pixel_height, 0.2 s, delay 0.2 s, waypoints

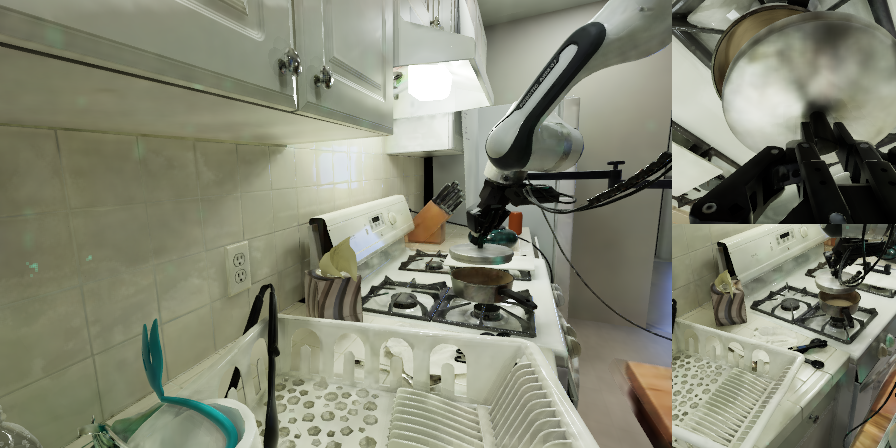R 364 187 832, -17 93 32, -90 -1 -44, 22. Camera 373, -1 16 99, 100 4 0

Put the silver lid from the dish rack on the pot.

R480252147500497500478
